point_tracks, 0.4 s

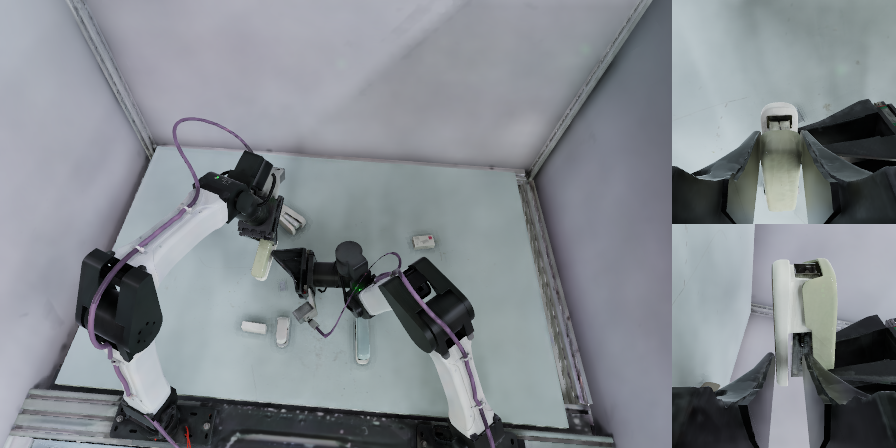R -135 79 936, -100 -2 9, -8 -39 -92, 21. L -155 29 930, 20 20 96, 96 15 -24, 28. Camera 938, 2 -54 -84
0: (329.1, 259.8, 0.925)
1: (279.1, 261.0, 0.954)
2: (275.3, 255.4, 0.917)
10: (246.7, 226.5, 0.815)
11: (278.0, 238.6, 0.925)
12: (258.8, 235.2, 0.936)

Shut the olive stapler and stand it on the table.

0: (338.2, 260.2, 0.925)
1: (288.3, 262.2, 0.957)
2: (284.6, 256.0, 0.920)
10: (246.4, 226.7, 0.815)
11: (275.4, 238.7, 0.925)
12: (260.1, 235.8, 0.934)
